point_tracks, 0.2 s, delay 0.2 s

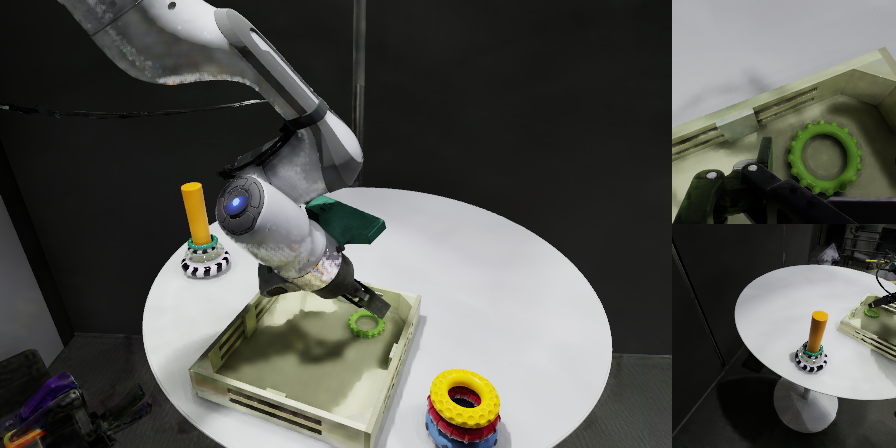R 50 134 763, 47 46 76, 70 34 -63, 88. Camera 548, 0 -88 -48
0: (331.8, 275.8, 0.672)
1: (342.7, 287.9, 0.797)
2: (388.8, 315.9, 0.729)

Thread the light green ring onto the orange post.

0: (330.3, 276.4, 0.671)
1: (341.1, 288.5, 0.796)
2: (387.3, 316.6, 0.728)
